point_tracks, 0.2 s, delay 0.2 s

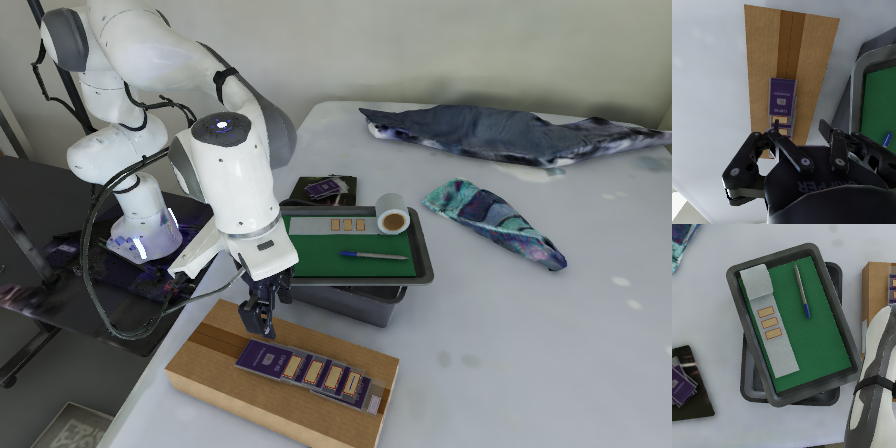R -97 157 662, 9 79 61, 28 -60 75, 70. Camera 714, 0 -77 -64
0: (263.8, 265.4, 0.589)
1: (267.3, 339.1, 0.628)
2: (287.9, 297.4, 0.695)

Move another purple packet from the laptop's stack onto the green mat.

0: (270.0, 236.3, 0.639)
1: (272.9, 305.6, 0.680)
2: (287.8, 269.2, 0.747)
